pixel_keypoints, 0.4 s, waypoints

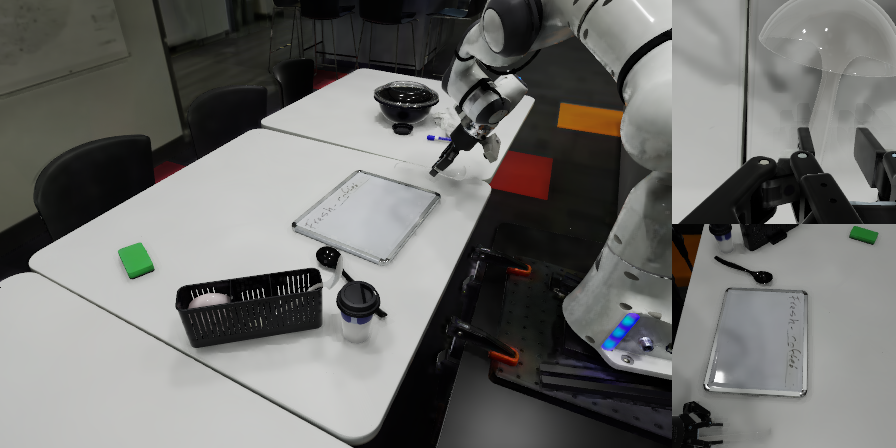R 307 -168 1301, -46 60 66, -38 53 -76, 33. Camera 655, 0 -81 -59

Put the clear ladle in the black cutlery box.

R624382504600419502597429507
